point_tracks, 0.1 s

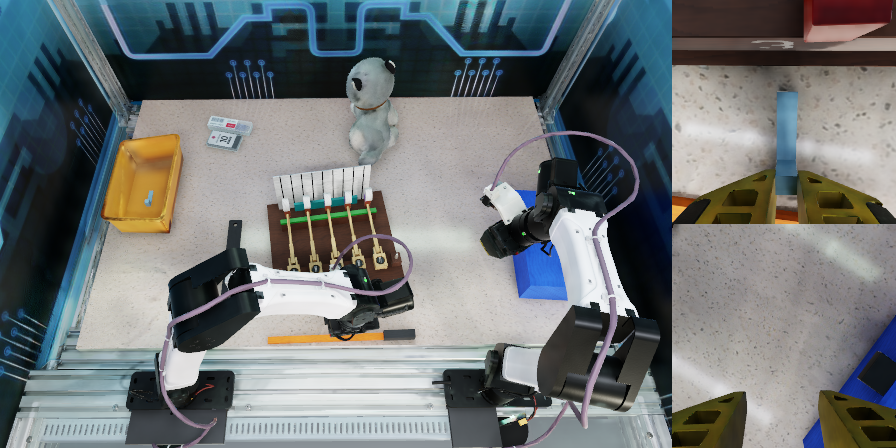R 321 30 925, -20 20 96, 84 -46 28, 35. L 23 202 965, -6 32 95, 99 -12 10, 9. Camera 956, 0 -50 -87
0: (534.2, 227.4, 0.810)
1: (486.9, 245.6, 0.918)
2: (507.3, 232.6, 0.933)
10: (352.5, 313.7, 0.852)
11: (354.0, 320.5, 0.967)
12: (340.4, 322.5, 0.964)

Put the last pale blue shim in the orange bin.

0: (522.8, 240.2, 0.807)
1: (475.4, 259.6, 0.911)
2: (492.4, 243.3, 0.929)
10: (353.3, 306.9, 0.819)
11: (352.8, 315.0, 0.934)
12: (343.0, 316.4, 0.932)
